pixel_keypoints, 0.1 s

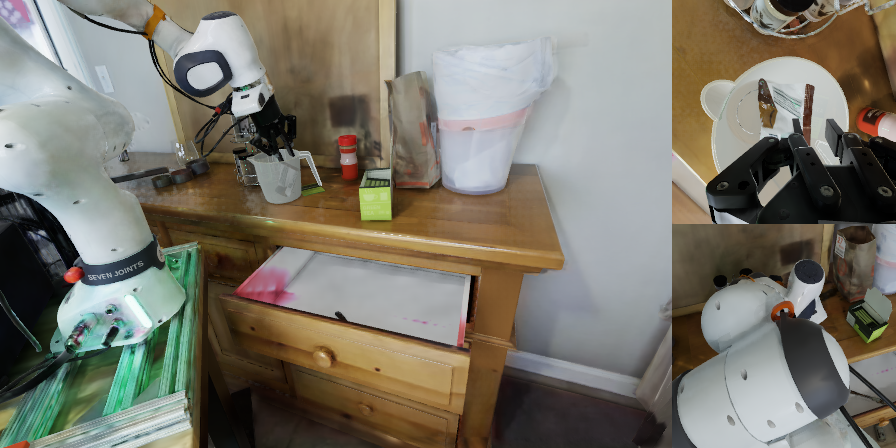R -137 -186 884, 28 65 71, 71 -63 30, 30. Camera 344, -9 -88 -46

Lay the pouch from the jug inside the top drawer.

R432348505445411505457398502
